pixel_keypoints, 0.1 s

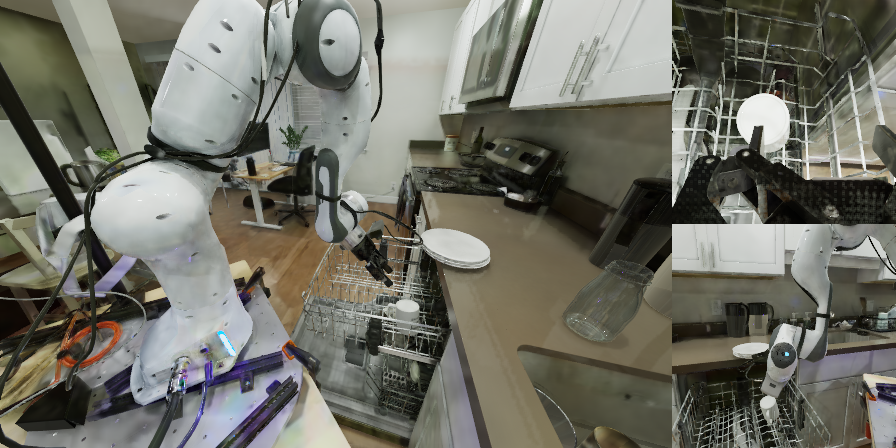R 187 185 714, 68 73 1, -24 24 -94, 88. Camera 404, 0 -89 -45

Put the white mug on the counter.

R533560589553588582553610593
